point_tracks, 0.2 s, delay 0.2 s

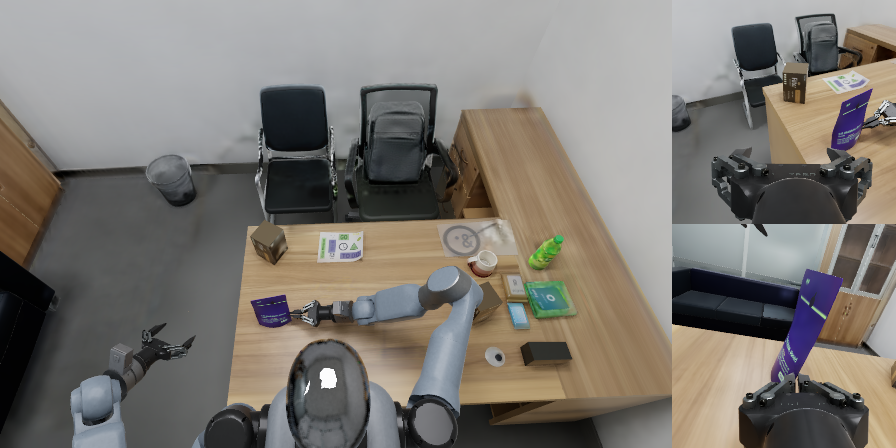R -168 329 1345, -92 13 37, 2 -92 38, 5. L -471 321 1127, 28 -27 92, 93 30 -20, 103. Camera 1349, -1 -57 -82
0: (319.5, 313.2, 1.300)
1: (289.4, 318.1, 1.340)
2: (289.9, 311.2, 1.350)
10: (152.0, 352.9, 1.017)
11: (198.5, 336.8, 1.115)
12: (164.1, 322.5, 1.139)

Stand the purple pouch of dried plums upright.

0: (319.4, 313.0, 1.301)
1: (288.7, 325.7, 1.330)
2: (290.3, 303.4, 1.360)
